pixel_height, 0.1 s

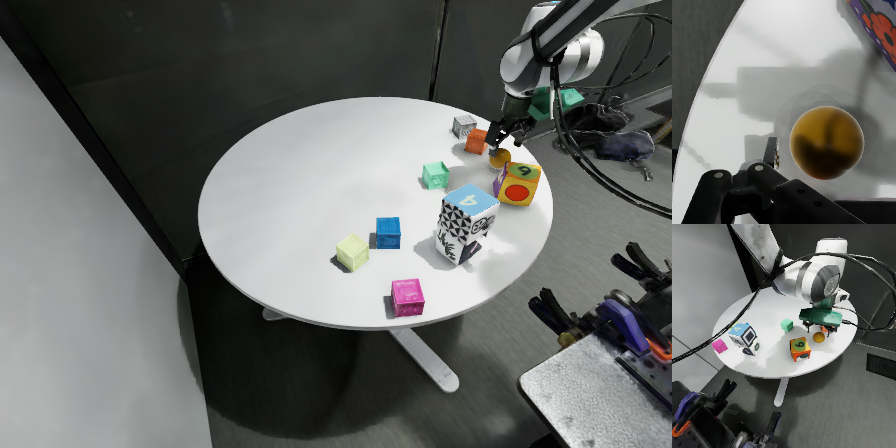R 423 541 771, 0 100 -2, -90 -1 -44, 84. Camera 602, -6 71 70, 100 8 0

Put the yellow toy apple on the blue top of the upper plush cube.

R502155045502500500500
